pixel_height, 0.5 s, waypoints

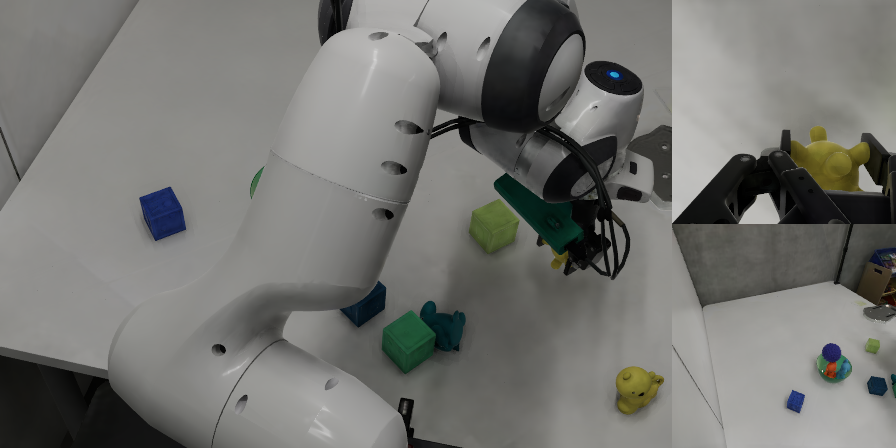R 322 1019 814, 0 100 3, -51 -2 86, 58. Camera 1115, 0 76 65, 100 0 0

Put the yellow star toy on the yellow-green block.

R515213113496501500460
